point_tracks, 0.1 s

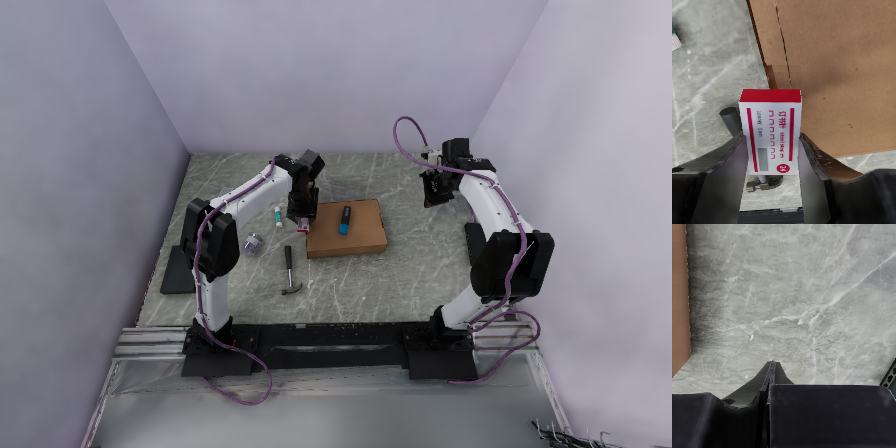R 283 -66 858, -13 7 99, 97 -18 14, 0. L -101 -12 870, 2 31 95, 100 7 -5, 37. Camera 855, 2 -52 -86
0: (447.0, 196.2, 0.739)
1: (423.5, 203.4, 0.857)
2: (429.5, 202.3, 0.859)
10: (298.3, 205.9, 0.756)
11: (313.0, 220.8, 0.869)
12: (295.2, 219.4, 0.872)

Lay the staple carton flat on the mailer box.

0: (447.0, 196.2, 0.739)
1: (423.6, 203.3, 0.856)
2: (429.5, 202.2, 0.859)
10: (311.9, 202.9, 0.759)
11: (323.8, 218.7, 0.871)
12: (308.1, 216.4, 0.874)
